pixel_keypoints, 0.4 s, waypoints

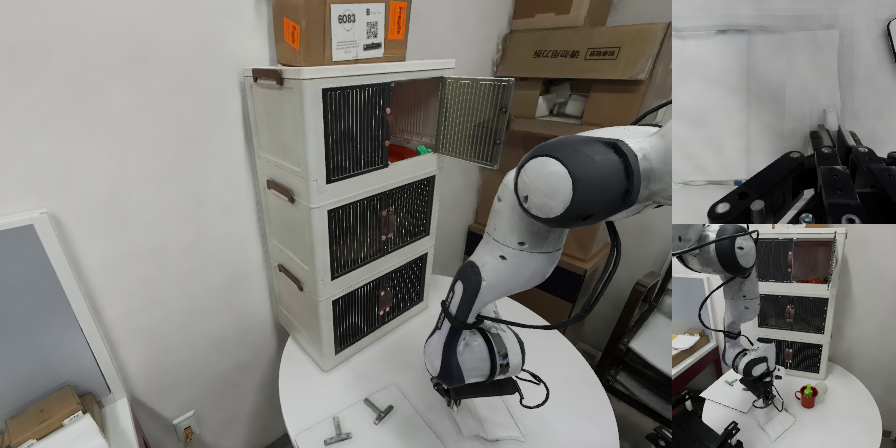R 294 447 843, 3 90 44, -100 7 -6, 9. Camera 832, -4 -90 -44

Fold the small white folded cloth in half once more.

R668682480648736475641734472
